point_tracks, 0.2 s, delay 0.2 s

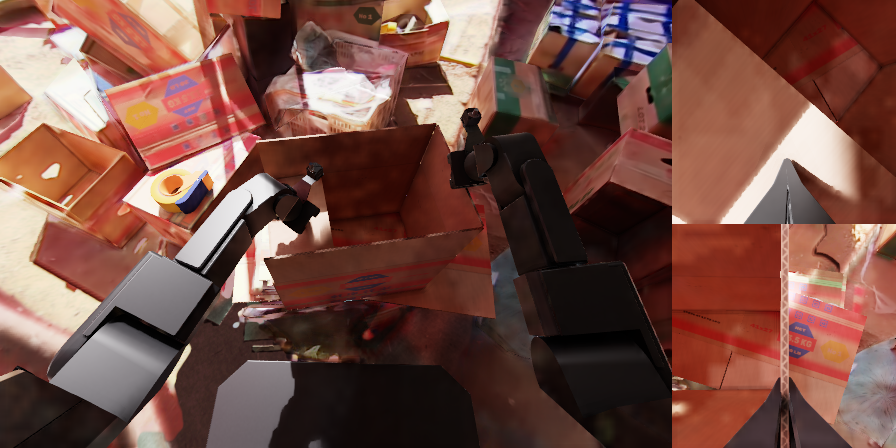R 255 -103 638, -8 4 100, 99 -15 9, 3. L -69 -12 689, 29 23 93, 76 53 -37, 0. Base. Camera 1073, 1 -51 -86
0: (488.8, 161.6, 0.518)
1: (450.3, 176.3, 0.637)
2: (460.7, 174.9, 0.639)
10: (282.4, 203.2, 0.578)
11: (309.4, 220.9, 0.686)
12: (303.1, 216.4, 0.693)
base: (0.000, 0.000, 0.000)

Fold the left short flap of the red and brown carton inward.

0: (491.5, 164.5, 0.524)
1: (444.2, 181.0, 0.641)
2: (473.1, 177.2, 0.646)
10: (286.0, 204.7, 0.589)
11: (312.2, 223.2, 0.695)
12: (306.0, 218.8, 0.703)
base: (0.000, 0.000, 0.001)
